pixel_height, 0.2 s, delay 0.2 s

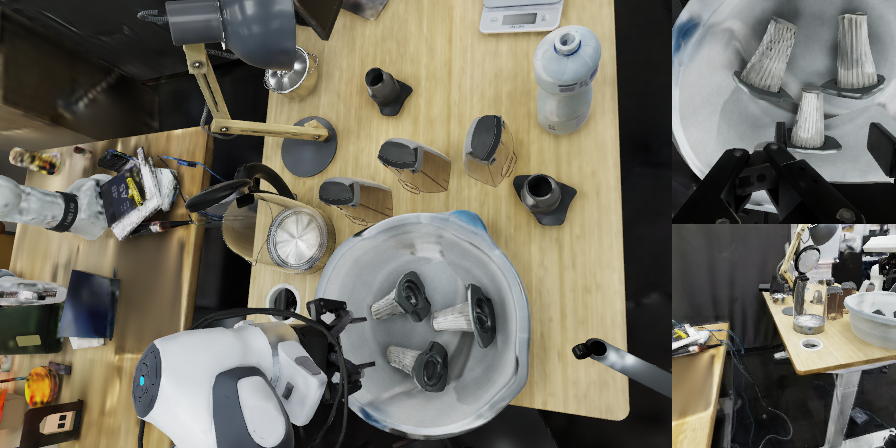R -266 656 -42, 29 96 6, -20 0 98, 64. Camera 869, -42 88 20, 90 43 0

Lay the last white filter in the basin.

R365341212501502498501
